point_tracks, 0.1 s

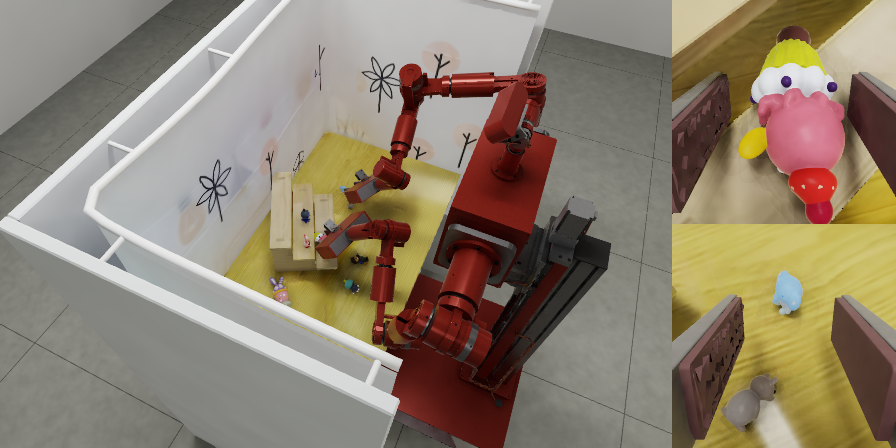R 54 -122 1632, -44 0 90, 77 -51 38, 37. L -44 45 1494, -50 10 86, 65 -61 45, 51. Camera 1302, 0 -59 -80
0: (370.0, 185.3, 1.524)
1: (345.5, 191.8, 1.621)
2: (358.3, 183.8, 1.643)
10: (341.8, 235.3, 1.391)
11: (329.4, 231.5, 1.511)
12: (314.2, 245.7, 1.478)

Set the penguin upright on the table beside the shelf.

0: (370.0, 185.3, 1.524)
1: (345.7, 191.7, 1.621)
2: (358.2, 183.9, 1.642)
10: (340.4, 235.3, 1.399)
11: (327.5, 232.1, 1.516)
12: (313.8, 244.8, 1.488)
